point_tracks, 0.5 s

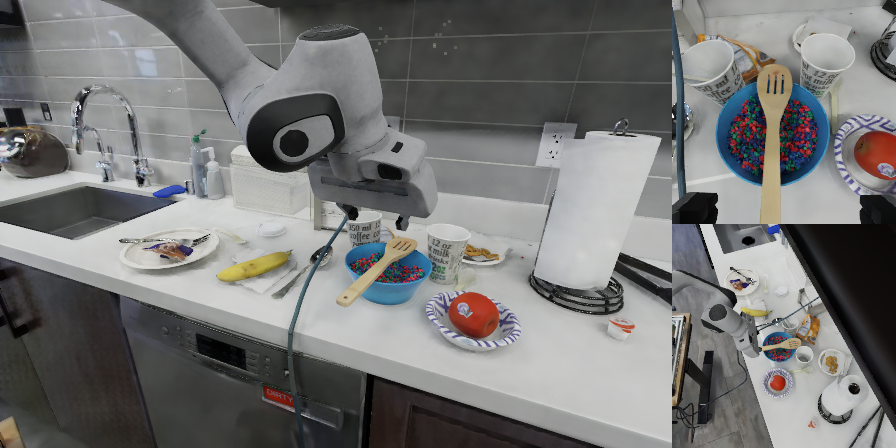R 66 -10 556, 26 70 67, 84 18 -51, 77. Camera 400, 1 -92 -38
0: (360.8, 157.2, 0.476)
1: (350.5, 213.0, 0.581)
2: (403.8, 223.4, 0.531)

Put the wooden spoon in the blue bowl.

0: (335.2, 120.4, 0.396)
1: (326.1, 190.7, 0.503)
2: (386.5, 202.8, 0.455)
